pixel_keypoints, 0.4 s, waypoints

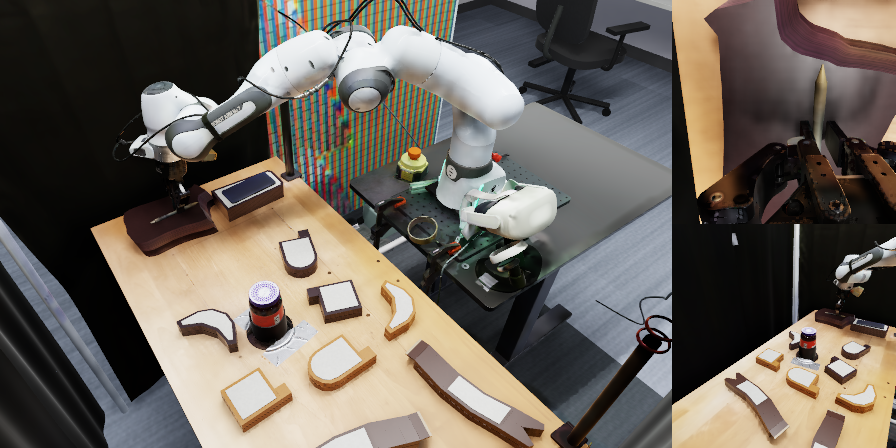R -427 -47 1340, -7 77 64, 63 53 -57, 18. Camera 940, 0 -73 -68

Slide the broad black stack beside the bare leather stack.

R336412492339462494347475491
